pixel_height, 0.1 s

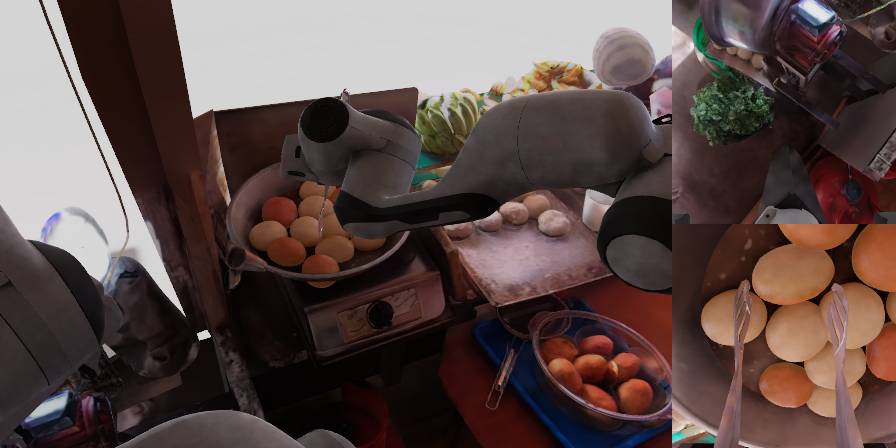R 8 669 851, 8 82 56, -99 0 15, 56. L -307 576 342, 1 100 0, 50 0 87, 78. Camera 983, 0 67 74, 100 0 0

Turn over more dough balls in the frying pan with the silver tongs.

R340182313500500500499
